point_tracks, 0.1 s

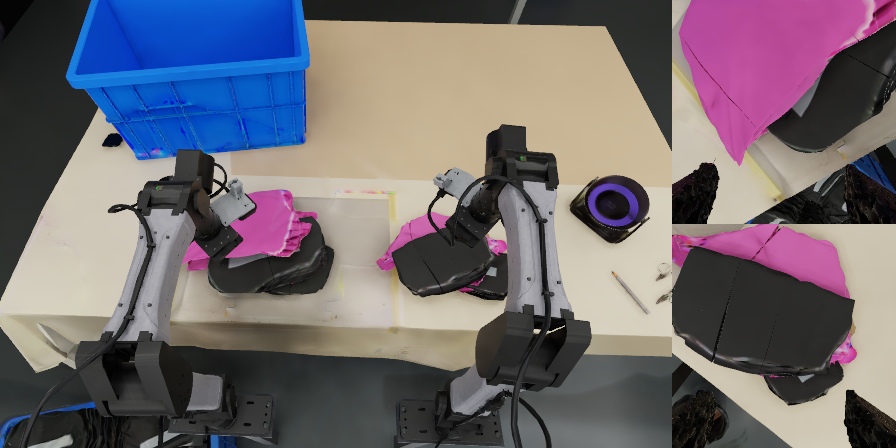R 264 0 800, -2 30 95, 70 -67 23, 74. L -242 26 818, -4 24 97, 70 70 -15, 71. Camera 914, 0 -52 -85
0: (491.3, 202.5, 0.686)
1: (453.3, 239.8, 0.789)
2: (482.7, 208.2, 0.811)
10: (200.9, 222.0, 0.702)
11: (232.4, 252.3, 0.811)
12: (203.4, 221.1, 0.825)

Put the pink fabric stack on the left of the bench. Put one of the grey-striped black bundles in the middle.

0: (479.4, 197.1, 0.718)
1: (452.8, 238.9, 0.817)
2: (466.3, 203.7, 0.845)
10: (213.1, 225.6, 0.742)
11: (234.6, 254.8, 0.852)
12: (220.4, 220.7, 0.867)
